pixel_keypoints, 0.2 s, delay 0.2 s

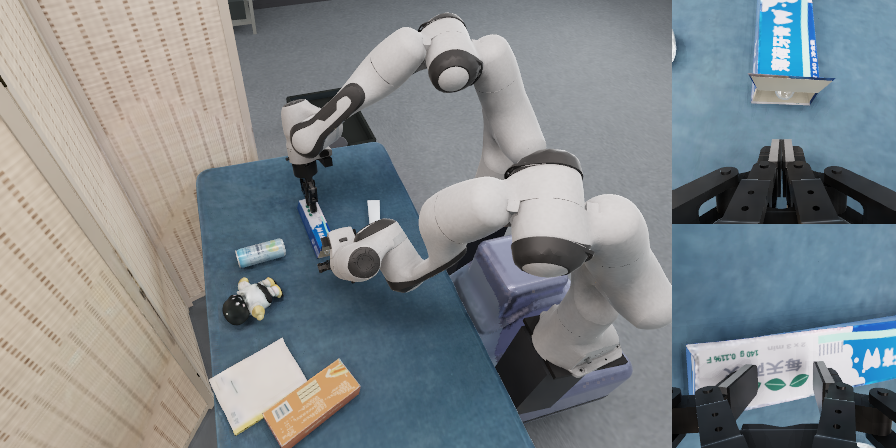R -79 -62 1437, 13 87 47, 30 42 -86, 40. L -3 110 1286, -20 8 98, 94 -25 21, 1. Camera 1116, 0 -65 -76

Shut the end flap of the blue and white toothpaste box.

R470420500473467497478476503 L509560496501555496497557497
